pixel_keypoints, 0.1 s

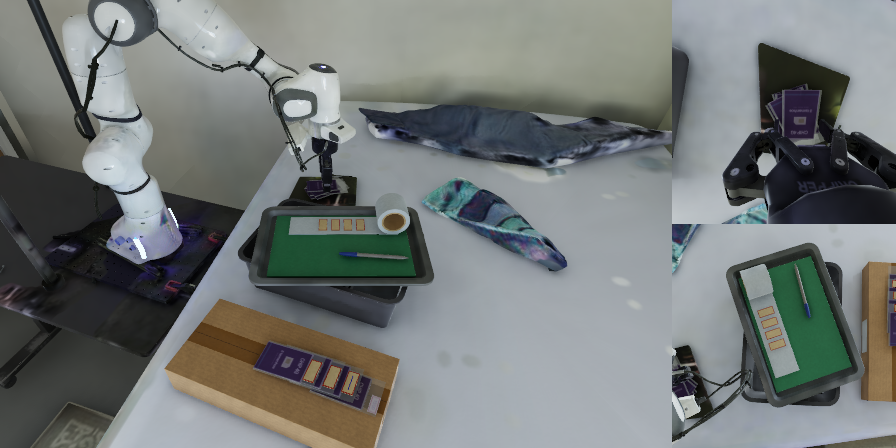R -30 -124 1193, -1 77 64, -10 -64 77, 70. Camera 714, 0 -77 -64

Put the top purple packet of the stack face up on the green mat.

R490387502491452504489429499
